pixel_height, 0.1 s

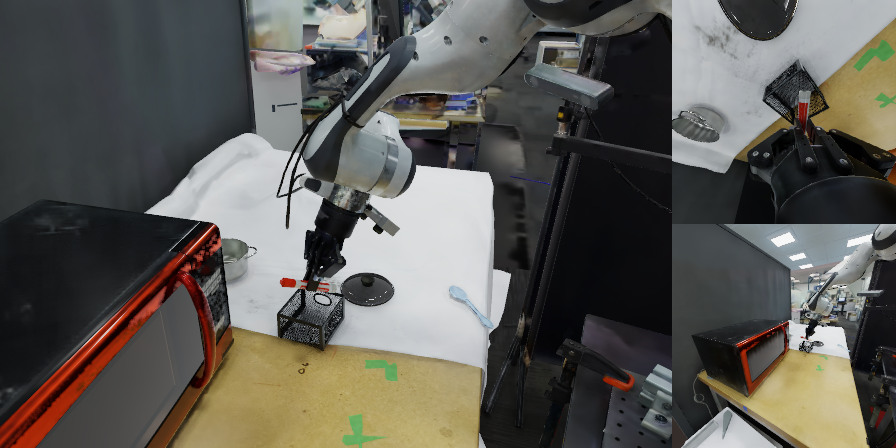R -48 558 808, -36 92 -18, 43 -1 -90, 16. Camera 676, 0 47 88, 100 0 0

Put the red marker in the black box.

R309281121500500503484
